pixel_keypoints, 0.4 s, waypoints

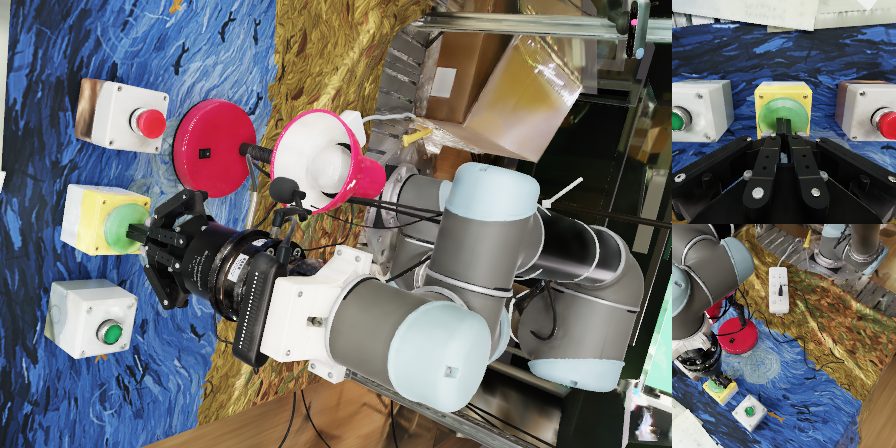R -216 10 631, -79 -24 56, 20 -97 -13, 0. Camera 623, 79 24 -56

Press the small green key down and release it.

R381684488307640490310609489
